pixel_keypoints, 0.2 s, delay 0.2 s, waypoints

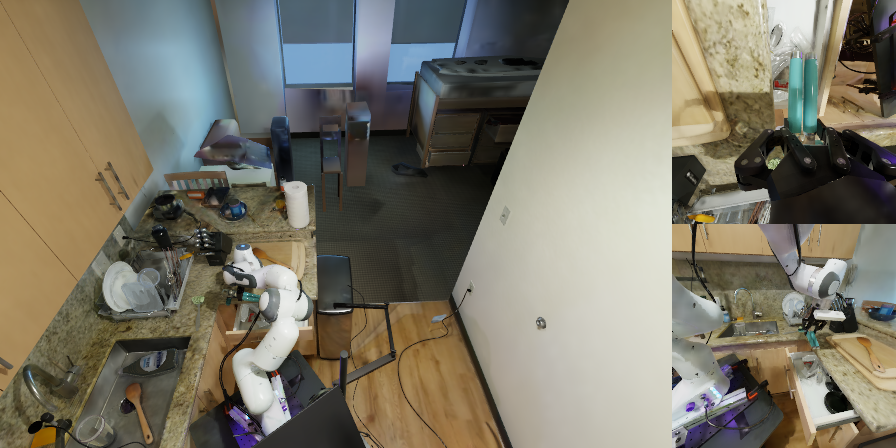R -512 388 1725, -19 81 55, 4 57 -82, 50. Camera 1547, 0 -75 -67

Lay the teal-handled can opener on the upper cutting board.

R407581504407602495406607514
